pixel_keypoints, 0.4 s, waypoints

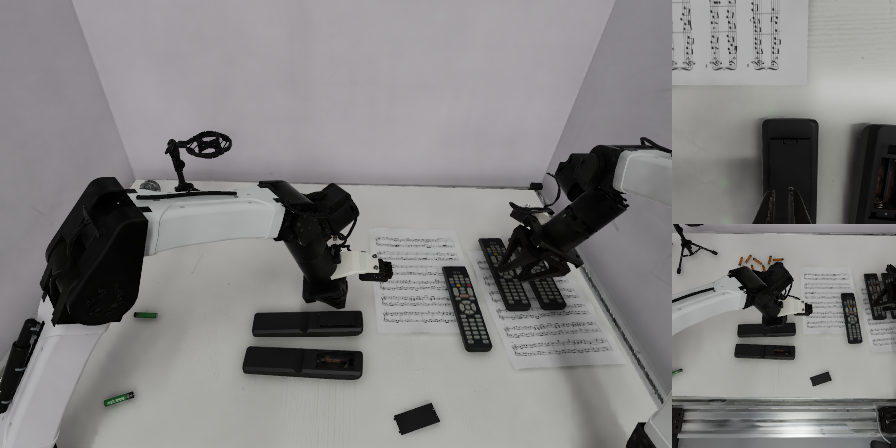R 313 82 733, -51 65 57, -86 -39 -33, 44. L 5 139 755, 32 69 65, 1 69 -73, 11. Camera 670, 2 -76 -65

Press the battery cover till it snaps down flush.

R733504500690579500664560500 L482574535502645530502629525
